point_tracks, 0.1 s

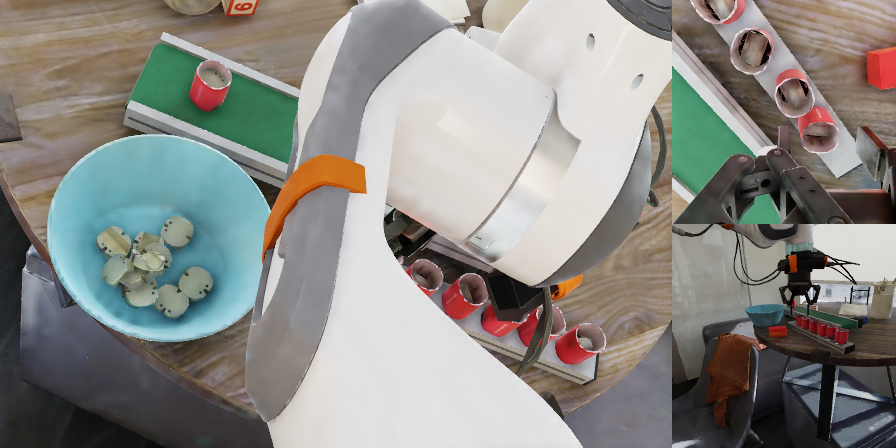R 48 24 762, -31 43 85, -76 43 -49, 55. Camera 711, 31 -43 -85
0: (454.2, 185.3, 0.660)
1: (426.1, 233.2, 0.780)
2: (360.7, 273.3, 0.744)

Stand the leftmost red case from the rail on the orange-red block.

0: (447.3, 190.9, 0.670)
1: (420.0, 237.6, 0.790)
2: (355.7, 277.4, 0.753)
